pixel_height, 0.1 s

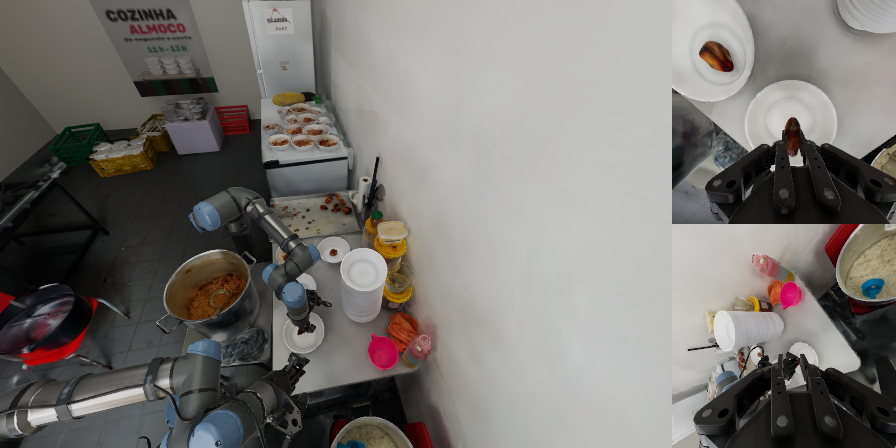R -93 785 182, 38 75 54, -34 66 -67, 28. L -137 1059 389, 0 100 1, 84 1 -55, 19. Camera 1149, 0 73 68, 100 0 0

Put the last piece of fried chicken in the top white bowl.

L303328087500500500501
